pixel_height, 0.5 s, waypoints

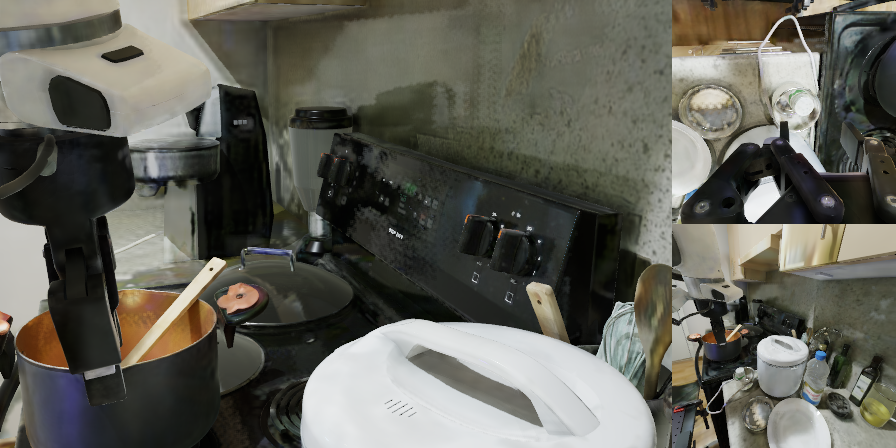R -150 193 386, 1 98 21, -33 -19 93, 50. Camera 494, 0 25 97, 100 0 0

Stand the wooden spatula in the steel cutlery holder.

R188267291500461507499
